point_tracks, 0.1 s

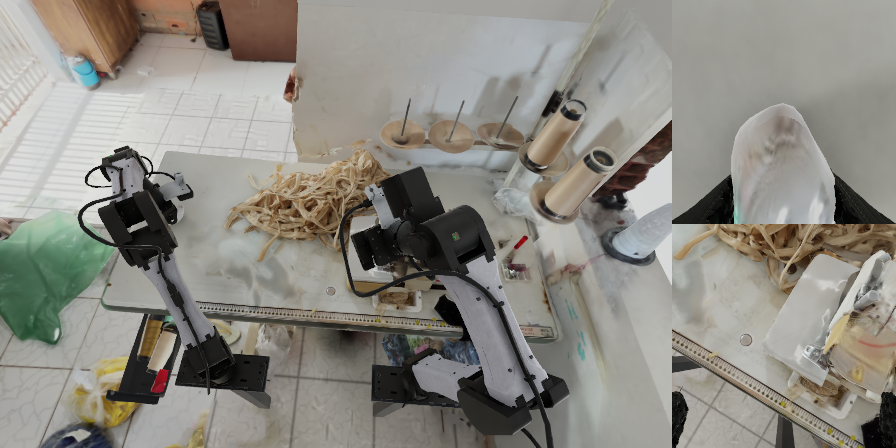R 86 30 701, -24 7 97, 90 -36 25, 94. L -486 -22 1060, 8 46 89, 62 67 -40, 40. Camera 926, 3 -52 -85
0: (407.0, 237.8, 0.585)
1: (354.2, 250.7, 0.687)
2: (405.3, 229.1, 0.715)
10: (148.0, 194.7, 0.954)
11: (174.6, 223.4, 1.048)
12: (165.7, 209.7, 1.072)

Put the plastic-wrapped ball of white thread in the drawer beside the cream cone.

0: (407.1, 237.9, 0.584)
1: (354.2, 250.8, 0.686)
2: (405.4, 229.1, 0.715)
10: (147.8, 195.5, 0.953)
11: (171.6, 219.7, 1.055)
12: (168.7, 215.1, 1.063)
